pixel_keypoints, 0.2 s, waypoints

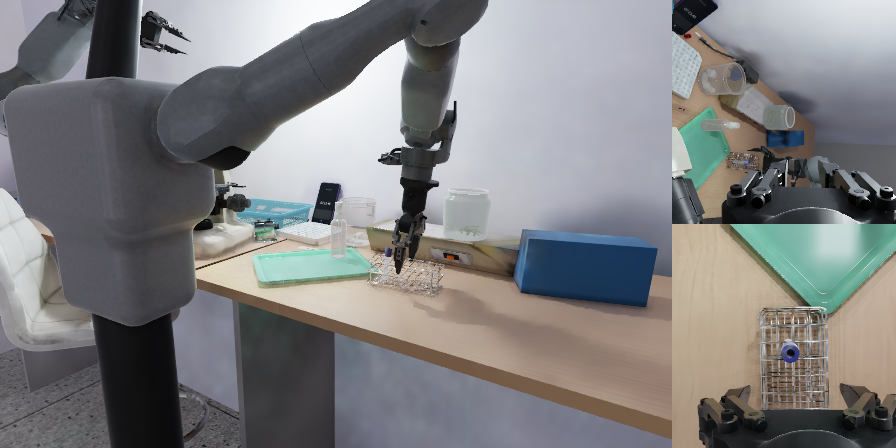R 149 90 919, -9 96 27, 46 -20 87, 89. L -388 -457 1090, 90 43 -5, 39 -86 -32, 32. Camera 336, 0 -98 -22

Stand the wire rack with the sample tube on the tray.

R575487502559579499576556505 L309208500353222501347249499
